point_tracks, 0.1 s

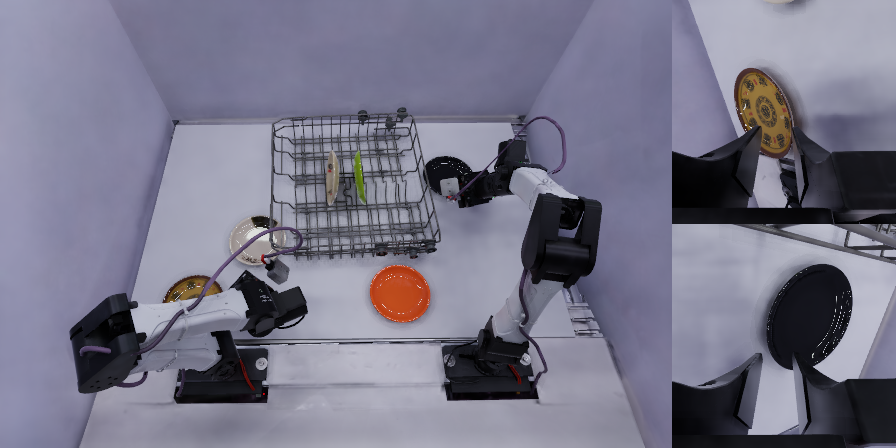R 354 -92 1080, -47 5 88, -17 -99 -3, 33. L -250 178 919, -44 -23 87, 65 59 48, 32. Camera 953, 0 -50 -87
0: (500.1, 184.6, 0.974)
1: (465.3, 200.0, 1.081)
2: (462.3, 181.2, 1.079)
10: (241.4, 321.9, 0.814)
11: (238.5, 304.8, 0.931)
12: (221.2, 293.7, 0.906)

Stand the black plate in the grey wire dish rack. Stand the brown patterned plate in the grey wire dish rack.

0: (499.8, 185.2, 0.974)
1: (464.9, 201.4, 1.080)
2: (461.7, 182.3, 1.079)
10: (241.3, 322.0, 0.814)
11: (238.4, 304.8, 0.931)
12: (221.0, 293.7, 0.906)
